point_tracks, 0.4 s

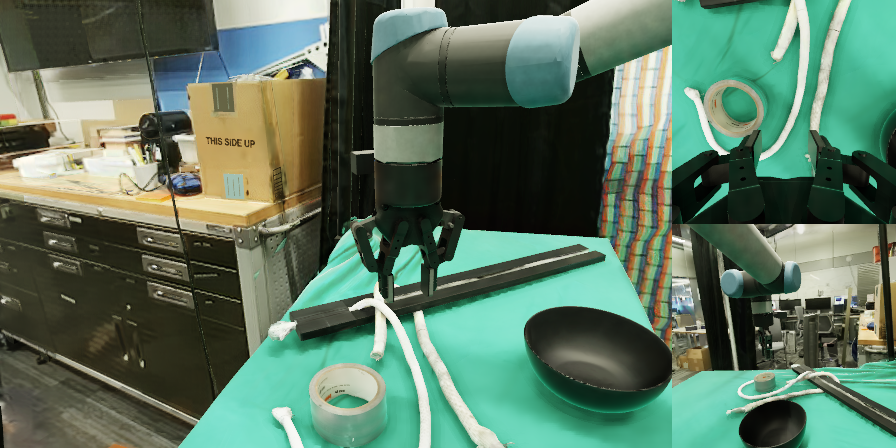R 88 74 540, 5 95 30, 97 -12 21, 42. Camera 410, -5 -95 -31
0: (407.8, 188.6, 0.504)
1: (383.8, 288.0, 0.534)
2: (431.2, 280.6, 0.547)

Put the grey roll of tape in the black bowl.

0: (382.9, 230.5, 0.518)
1: (361.1, 325.3, 0.547)
2: (407.8, 317.1, 0.560)
